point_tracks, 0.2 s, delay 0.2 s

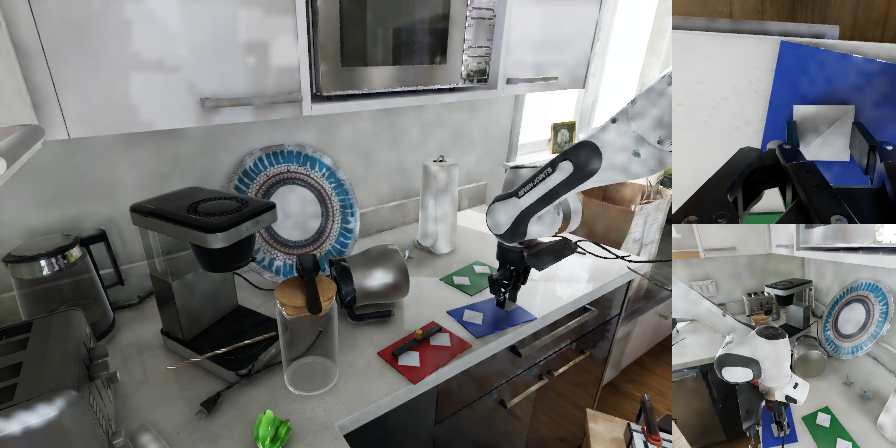R 427 192 937, 5 92 38, -85 24 -48, 42. Camera 576, -3 -92 -38
0: (512.9, 258.0, 0.891)
1: (514.3, 296.5, 0.952)
2: (498.7, 305.0, 0.922)

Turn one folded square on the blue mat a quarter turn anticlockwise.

0: (511.3, 262.4, 0.896)
1: (504.8, 298.1, 0.968)
2: (504.6, 311.5, 0.916)
